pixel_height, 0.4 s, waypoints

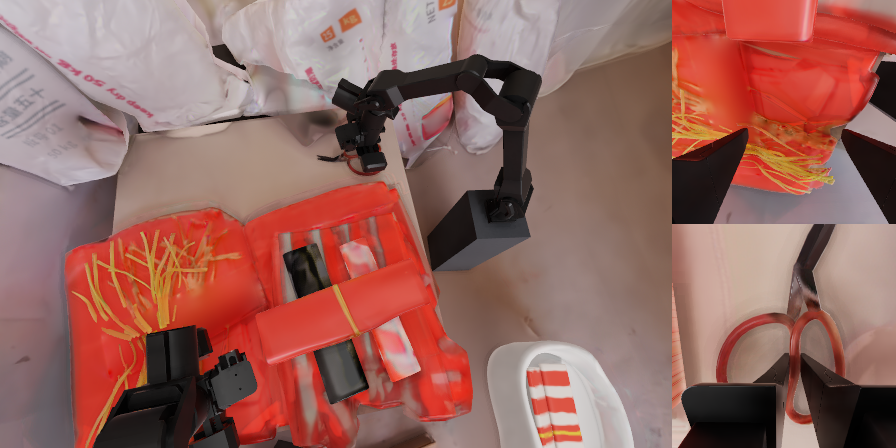R 65 756 489, -15 99 -3, -23 -1 97, 8. L -217 595 -71, -14 99 9, 37 14 -92, 86. Camera 1184, -1 94 35, 100 1 0

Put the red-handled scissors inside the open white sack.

R366153460500500499492 L212384588500500500500
